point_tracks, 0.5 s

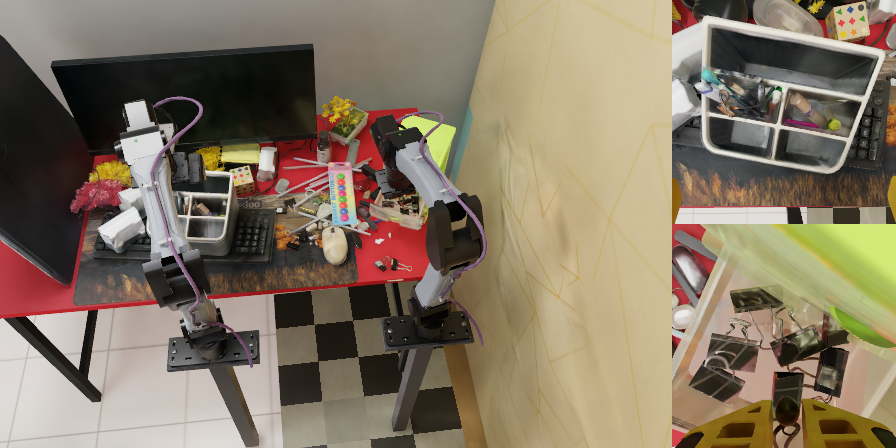R 156 -75 1395, 15 34 93, 97 -22 -7, 9. L -353 -103 1248, -3 13 99, 99 -10 5, 93. Camera 1265, 0 -58 -82
0: (398.4, 171.8, 1.284)
1: (394.8, 194.3, 1.396)
2: (406.6, 191.7, 1.394)
10: (157.5, 163.0, 1.129)
11: (198.9, 173.6, 1.251)
12: (146.3, 178.9, 1.245)

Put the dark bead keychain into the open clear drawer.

0: (399.0, 175.8, 1.298)
1: (396.1, 194.3, 1.413)
2: (404.2, 192.6, 1.412)
10: (157.5, 162.9, 1.129)
11: (198.9, 173.6, 1.251)
12: (146.2, 178.8, 1.245)
